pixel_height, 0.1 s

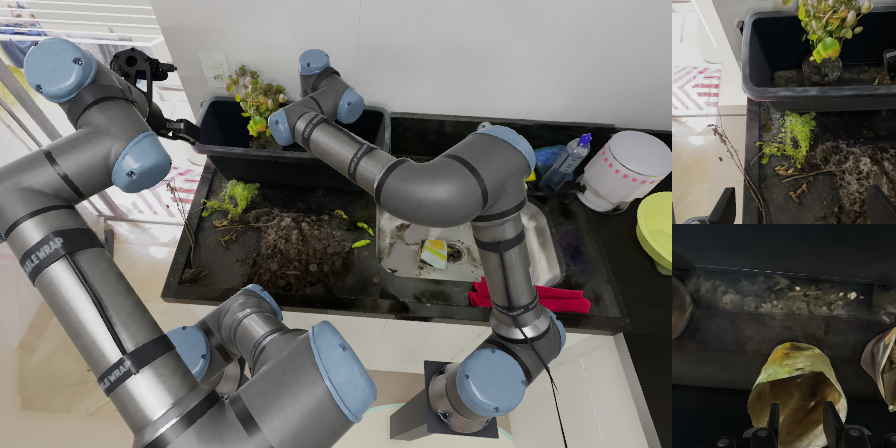R -45 848 806, 0 100 2, 100 0 2, 33. L -323 550 555, 2 86 50, 100 3 -9, 88. Camera 993, 1 84 54, 100 -1 0

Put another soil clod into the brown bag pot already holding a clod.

R317151148500500500501 L172139443500500500501
